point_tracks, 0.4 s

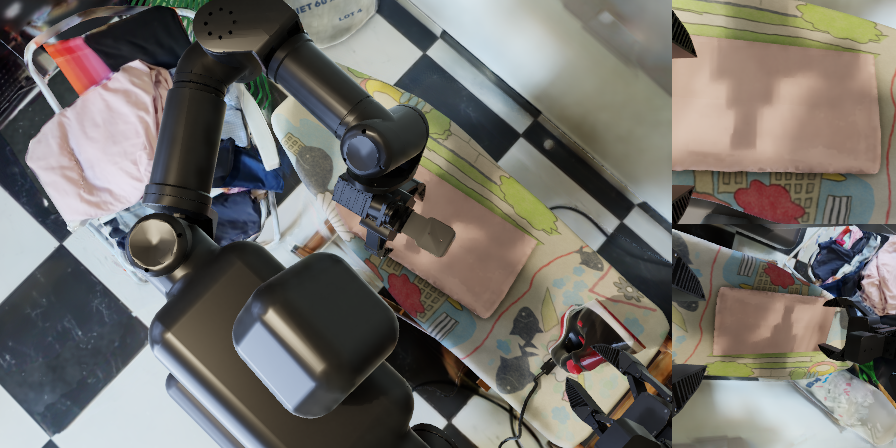R 342 195 857, -29 -44 85, 52 -82 -25, 52. L 120 -1 1127, 31 15 94, -51 86 3, 94. Camera 1221, 0 -17 -99
0: (650.5, 431.6, 0.756)
1: (571.5, 387.6, 0.867)
2: (604.2, 347.3, 0.848)
10: (387.6, 211.8, 1.014)
11: (387.0, 250.7, 1.129)
12: (420.0, 195.6, 1.125)

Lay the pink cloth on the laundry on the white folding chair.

0: (650.5, 431.6, 0.756)
1: (571.5, 387.8, 0.867)
2: (604.2, 347.4, 0.848)
10: (399.3, 230.3, 1.026)
11: (393.6, 256.4, 1.141)
12: (414.0, 224.2, 1.145)
